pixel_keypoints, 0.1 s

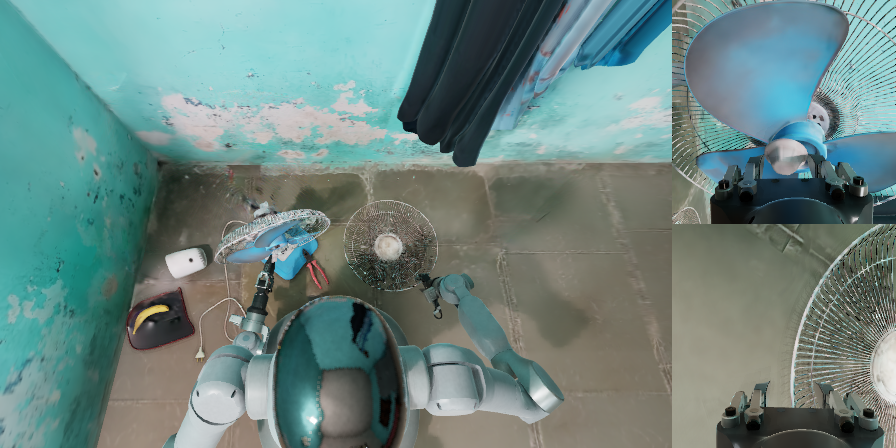R 345 251 1385, -17 13 98, -47 -88 3, 47. L -224 125 1159, 21 -92 33, -3 -34 -94, 47. Camera 1450, 0 -34 -94

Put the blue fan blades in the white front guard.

R595591487588606487576572488 L421609501429556514432563504
